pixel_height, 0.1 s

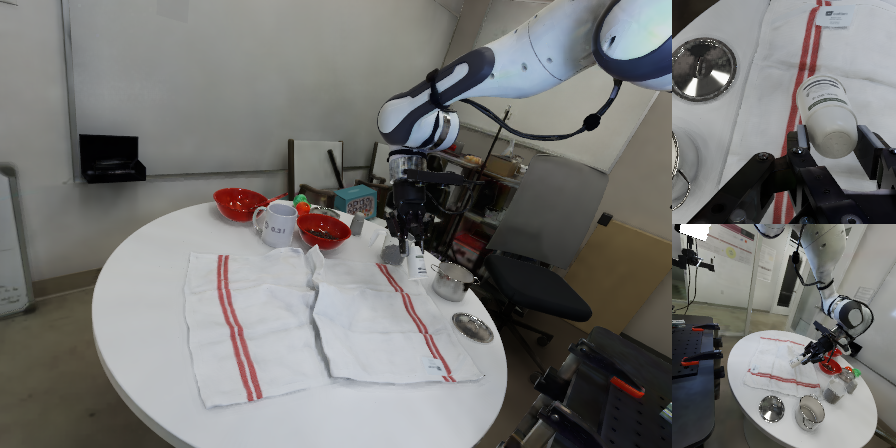R 267 338 686, 24 81 -54, -92 0 -40, 35. Camera 473, 10 41 91, 97 -25 0

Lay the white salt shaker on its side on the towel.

R416264127489500495465
